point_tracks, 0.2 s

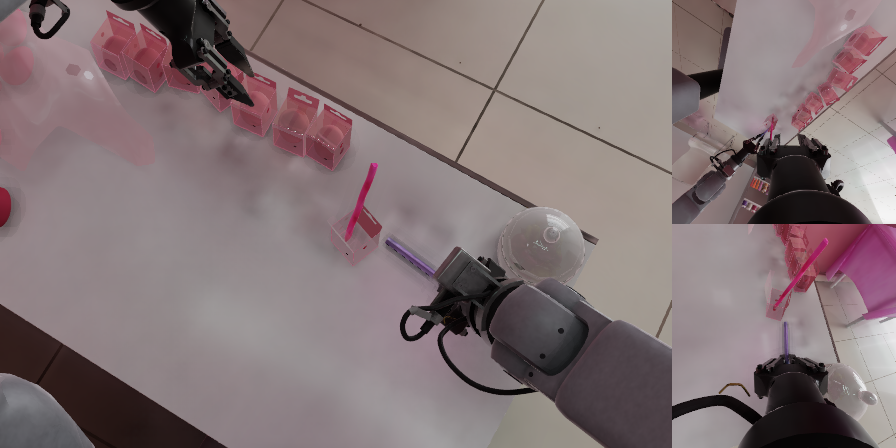R 135 72 1134, -19 -10 98, 60 -80 4, 8. L -97 -152 993, 47 43 77, -4 -86 51, 39. Camera 1112, 0 -31 -95
0: (477.9, 299.1, 1.017)
1: (437.9, 291.2, 1.134)
2: (451.6, 272.9, 1.135)
10: (180.3, 17.9, 0.901)
11: (247.0, 63.7, 1.008)
12: (246.2, 106.4, 0.978)

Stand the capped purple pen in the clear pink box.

0: (479.3, 298.1, 1.015)
1: (441.7, 288.3, 1.132)
2: (451.3, 275.4, 1.133)
10: (180.2, 18.0, 0.901)
11: (246.8, 63.6, 1.009)
12: (246.1, 106.5, 0.978)
